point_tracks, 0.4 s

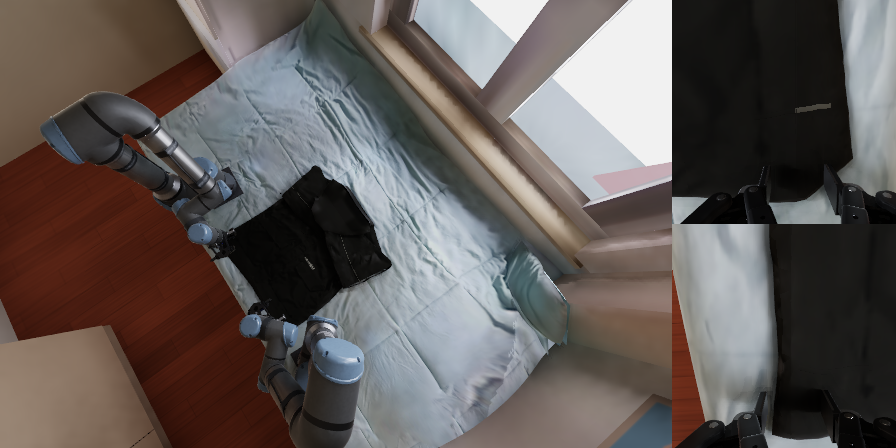R -265 459 1205, 10 35 93, 84 -53 11, 49. L -523 75 1290, -6 13 99, -84 53 -11, 50. Camera 1318, 0 -21 -98
0: (268.4, 325.8, 1.093)
1: (270.6, 330.1, 1.201)
2: (283.9, 321.3, 1.209)
10: (218.4, 237.6, 1.171)
11: (221.4, 243.4, 1.286)
12: (234.3, 235.6, 1.294)

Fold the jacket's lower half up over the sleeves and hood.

0: (268.4, 325.7, 1.094)
1: (275.4, 326.9, 1.205)
2: (279.2, 324.4, 1.207)
10: (218.9, 237.3, 1.173)
11: (226.4, 240.3, 1.291)
12: (230.1, 238.1, 1.293)
